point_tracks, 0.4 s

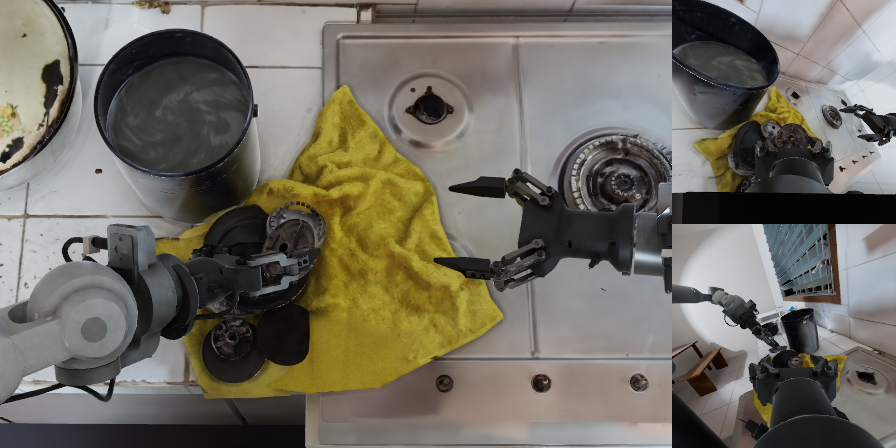R 117 0 1101, -95 -7 30, 23 -84 50, 89. L -52 28 1149, 60 -22 77, 80 7 -60, 75. Camera 1222, 0 -30 -95
0: (562.9, 233.0, 1.065)
1: (437.6, 268.8, 1.074)
2: (455.7, 181.7, 1.128)
10: (213.2, 278.0, 1.057)
11: (322.6, 253.4, 1.121)
12: (255.6, 245.8, 1.178)

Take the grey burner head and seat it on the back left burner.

0: (541.7, 234.8, 1.087)
1: (419.7, 265.0, 1.074)
2: (432.9, 182.7, 1.137)
10: (209.1, 272.6, 1.064)
11: (312.6, 233.2, 1.117)
12: (283.0, 236.7, 1.159)
